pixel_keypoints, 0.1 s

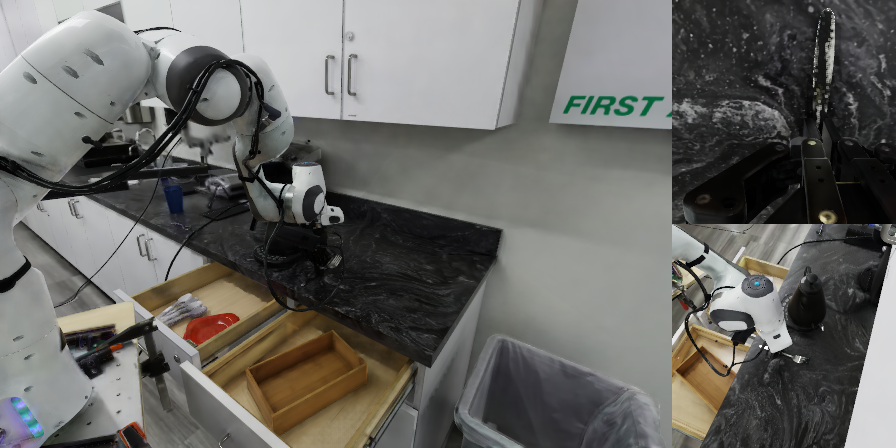R -53 145 1019, 7 88 47, -80 -23 55, 8. Camera 729, 2 -93 -37

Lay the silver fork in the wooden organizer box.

R479501482485553486480550481
